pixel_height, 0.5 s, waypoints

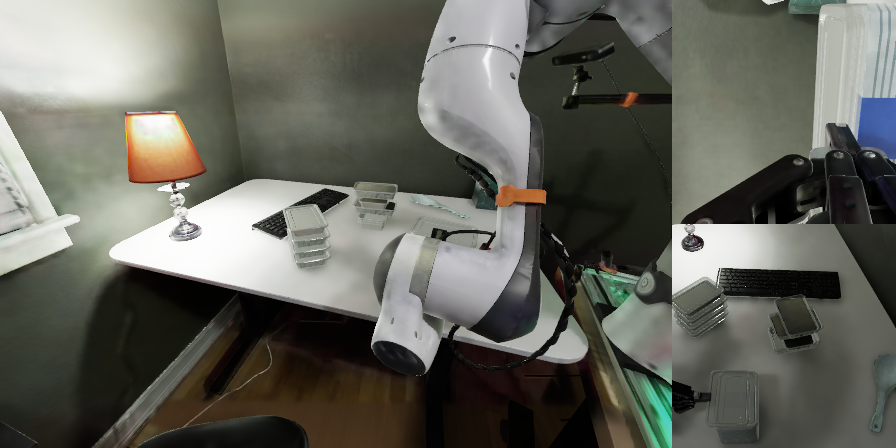R 242 301 512, 48 0 87, 0 100 0, 1. Camera 414, 0 45 89, 100 0 0

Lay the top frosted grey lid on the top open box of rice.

R434222146492496504499
